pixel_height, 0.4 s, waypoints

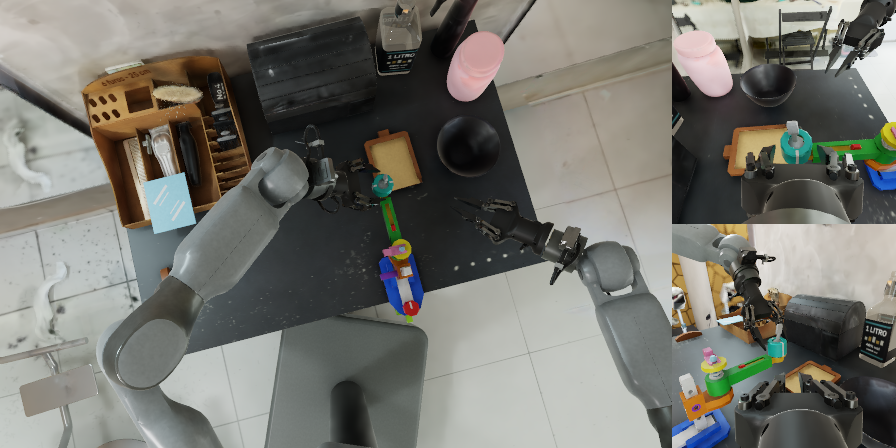R 263 998 162, -84 34 43, 46 -1 89, 21. L 101 1025 207, 70 70 11, 18 -2 -98, 64. Camera 1150, 1 99 12, 100 -1 0

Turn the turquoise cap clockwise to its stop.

R457204152500500500500 L366185160501493500501
